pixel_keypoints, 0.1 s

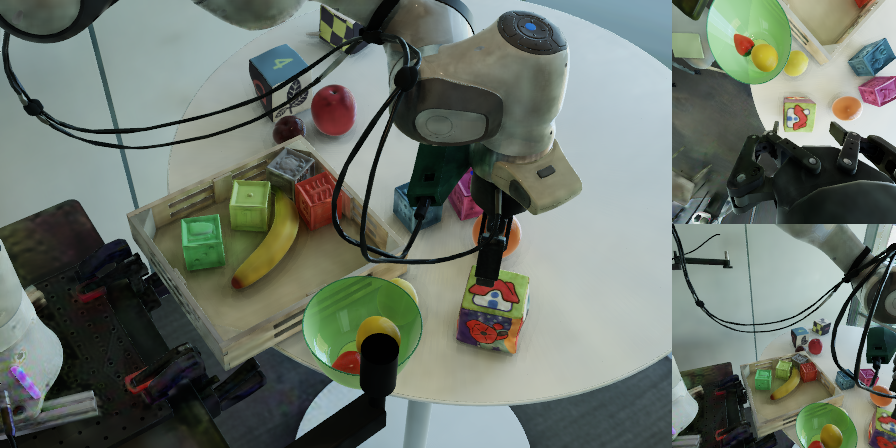R 193 41 1140, 0 66 75, 25 -72 64, 88. Camera 1027, 0 -66 -75

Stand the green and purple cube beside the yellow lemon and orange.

done
